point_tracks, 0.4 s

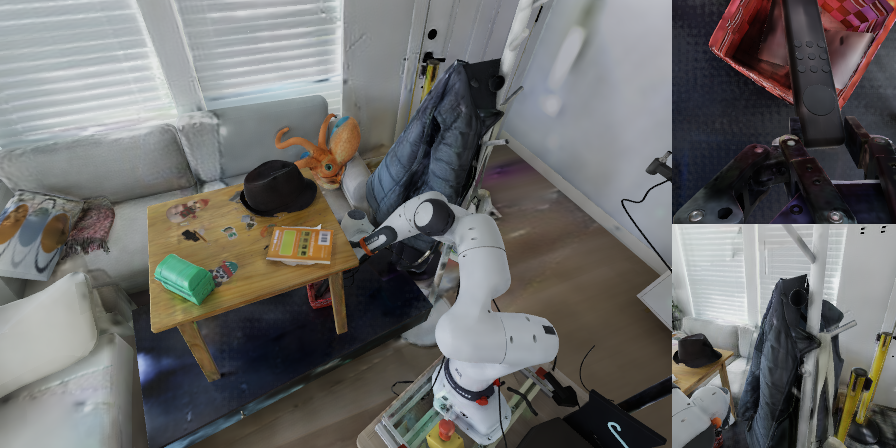R 0 199 1518, -23 68 69, -71 -60 36, 36. Camera 1400, 0 -67 -74
0: (342.7, 251.9, 1.436)
1: (340.6, 273.1, 1.508)
2: (331.6, 264.8, 1.529)

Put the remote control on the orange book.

0: (349.7, 250.2, 1.373)
1: (343.3, 268.8, 1.455)
2: (340.0, 265.6, 1.461)
